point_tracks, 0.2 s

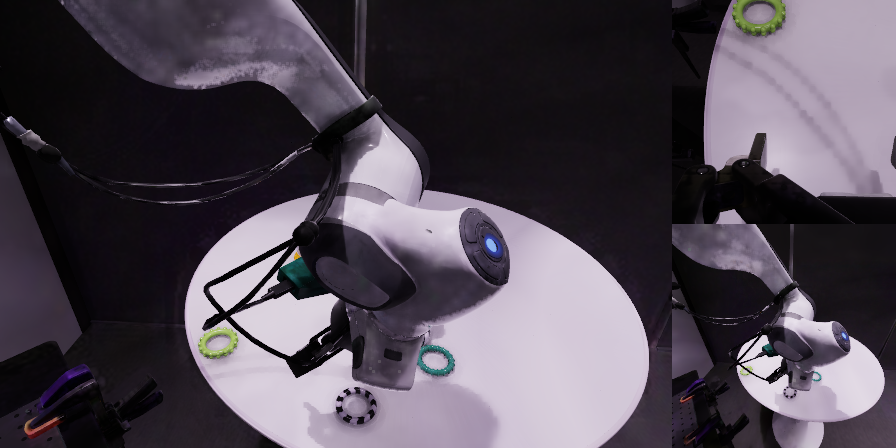R -27 181 596, -45 48 75, 70 -34 63, 84. Camera 525, 0 -87 -48
0: (357.8, 323.3, 0.506)
1: (290.8, 366.9, 0.563)
2: (341.9, 329.4, 0.629)

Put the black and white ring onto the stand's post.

0: (386.0, 354.8, 0.482)
1: (309.3, 388.0, 0.544)
2: (360.9, 346.9, 0.608)
